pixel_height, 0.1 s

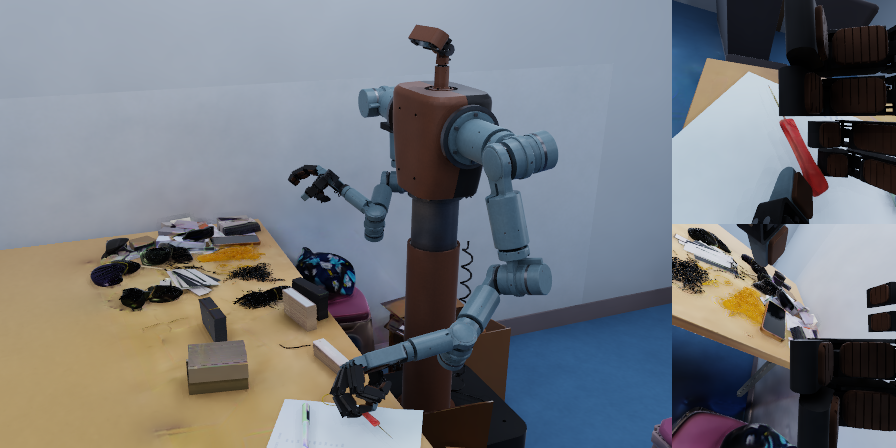R -113 711 2256, -74 61 -28, 35 0 -94, 100, tips -76 -56 119, -104 -169 115, -80 -183 111, -14 -81 61, 5 -92 53. L 54 860 1221, 20 84 -51, -76 -20 -62, 12, tips -69 83 99, -71 111 106, -43 107 97, -12 83 61, 8 91 52. Camera 893, 0 34 94, 100 0 0

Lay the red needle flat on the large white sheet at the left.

R302192182500500500501t500500500m500501500r500500500 L363415031500500500498t499500501i500500500m500499500r500500500l500500500
